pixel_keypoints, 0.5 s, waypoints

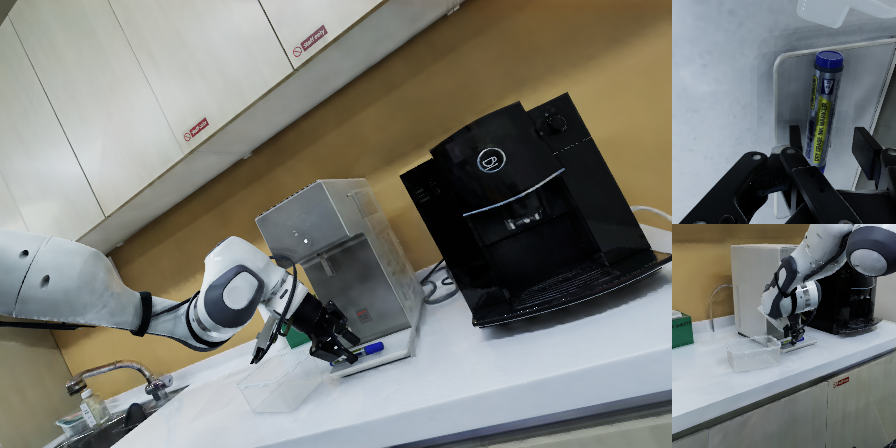R 35 263 689, 75 64 19, 16 -45 88, 44. Camera 273, -45 -89 3

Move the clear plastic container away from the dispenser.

R438621459479697451487657463
